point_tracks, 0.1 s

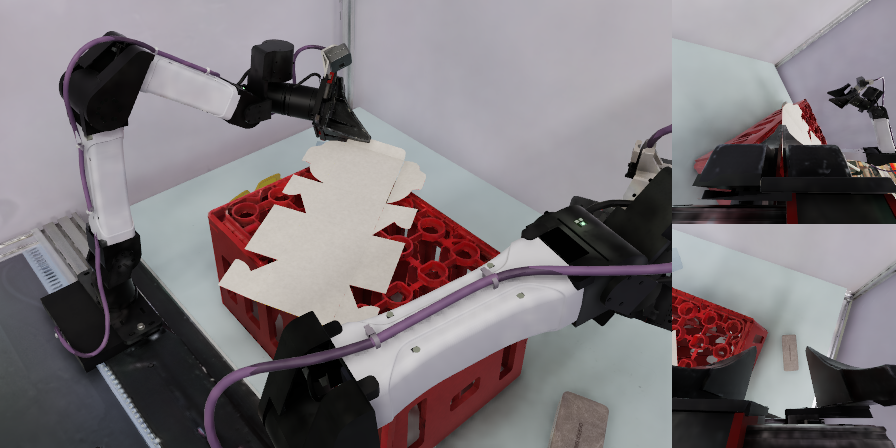R 312 69 690, 43 -5 90, 86 31 -39, 81. L 48 -154 1049, 97 22 -14, -9 -23 -97, 1. Camera 817, 1 -76 -65
0: (610.9, 303.2, 0.582)
1: (568.0, 270.1, 0.710)
2: (661.4, 301.6, 0.670)
10: (296.8, 120.6, 1.065)
11: (363.6, 131.9, 1.039)
12: (364.1, 136.5, 1.059)

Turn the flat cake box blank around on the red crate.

0: (567.8, 282.4, 0.591)
1: (540.0, 255.4, 0.718)
2: (626.1, 287.2, 0.676)
10: (278.1, 124.5, 1.038)
11: (349.1, 127.3, 1.030)
12: (348.6, 129.4, 1.050)
